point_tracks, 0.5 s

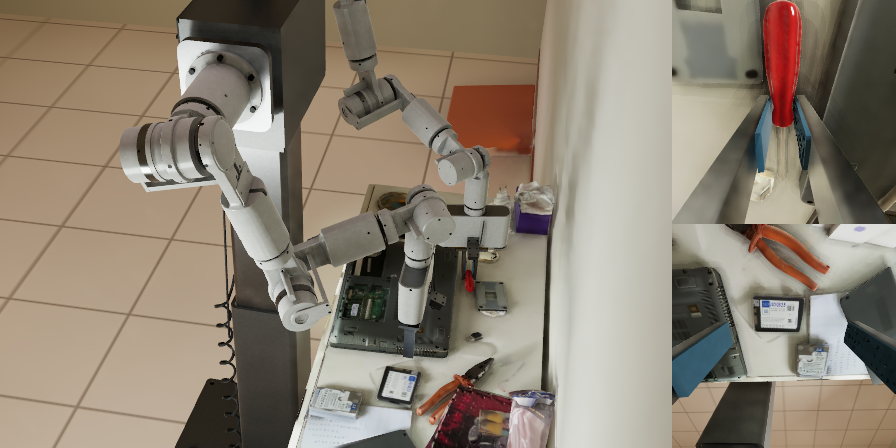R 150 213 1924, 0 81 58, -22 57 -79, 94. L 312 116 2328, 0 82 58, -100 -1 3, 16. Base. Camera 1453, 0 -82 -58
0: (416.2, 285.7, 1.854)
1: (417.5, 314.7, 1.970)
2: (408.2, 353.2, 1.879)
10: (472.5, 231.9, 2.259)
11: (461.1, 273.1, 2.329)
12: (476.2, 273.3, 2.328)
base: (0.000, 0.000, 0.000)

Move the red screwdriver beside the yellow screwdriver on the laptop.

0: (416.1, 285.8, 1.854)
1: (417.4, 314.7, 1.970)
2: (408.1, 353.3, 1.880)
10: (469.9, 208.0, 2.225)
11: (462.0, 250.6, 2.294)
12: (470.7, 250.7, 2.294)
